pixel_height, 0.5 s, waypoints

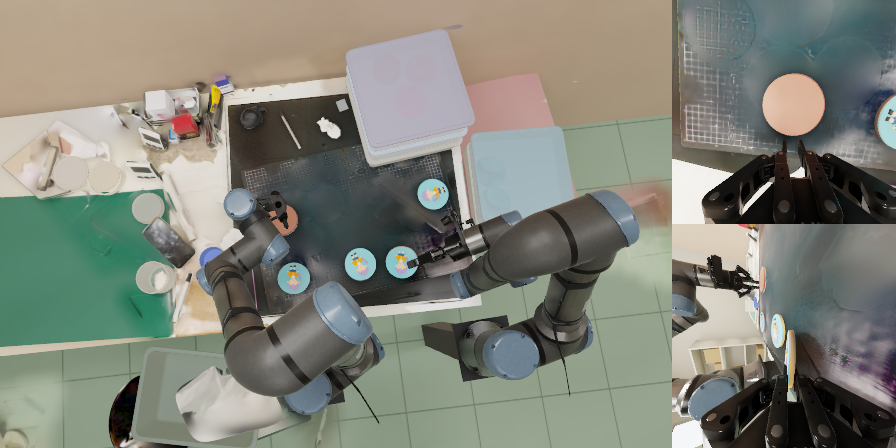R 207 1377 127, -86 41 -31, 39 91 15, 10. L -238 1395 242, 0 100 0, 35 0 -94, 21. Camera 1418, -1 98 17, 100 1 0

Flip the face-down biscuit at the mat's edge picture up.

R416260031506500482517 L269223018500505500499
